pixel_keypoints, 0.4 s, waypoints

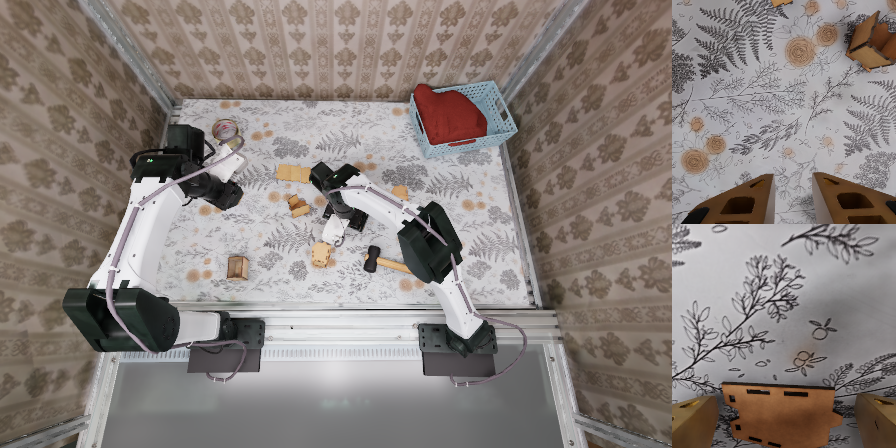R 30 -8 887, 8 35 94, -92 -35 21, 67. L -261 -76 738, 17 5 98, 86 48 -17, 19. Camera 850, 1 -33 -94

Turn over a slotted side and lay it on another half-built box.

R508469485524502487495486487 L368442500402459501392451499
